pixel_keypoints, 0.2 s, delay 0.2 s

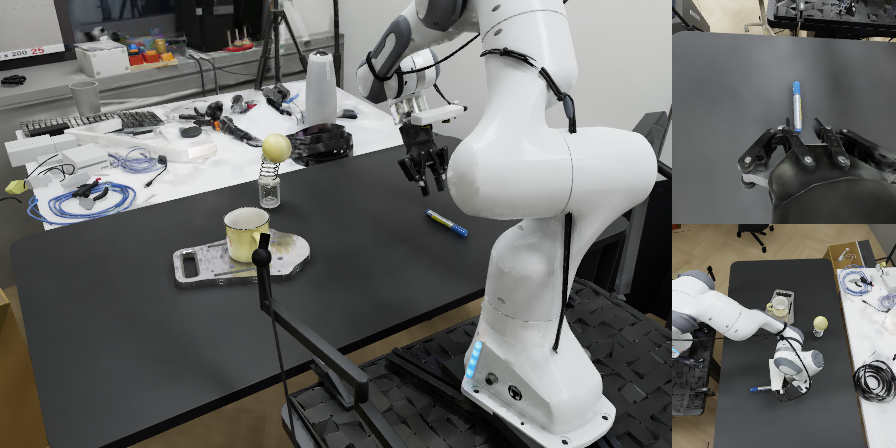R 232 -82 1357, 30 95 4, -82 28 -49, 44. Camera 683, 0 -87 -50

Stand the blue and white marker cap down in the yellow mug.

R583384500609450501587462499
